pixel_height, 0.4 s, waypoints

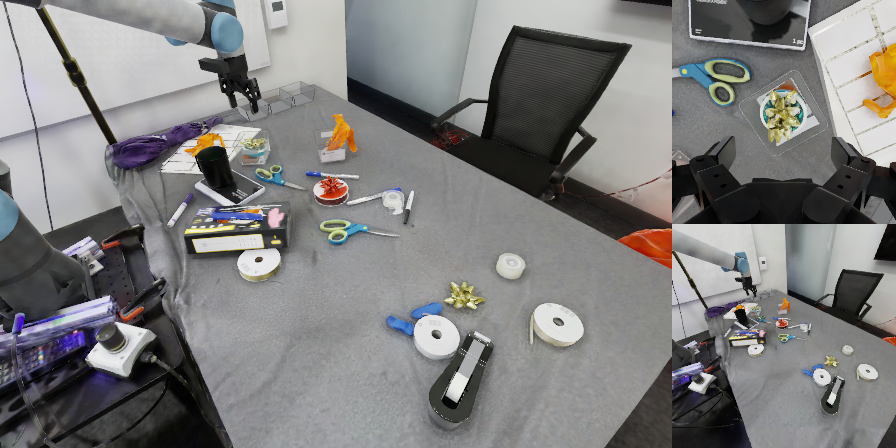R -302 438 1010, 0 100 0, -82 0 57, 85. Camera 617, -3 68 73, 100 5 0

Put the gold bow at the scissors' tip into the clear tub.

done
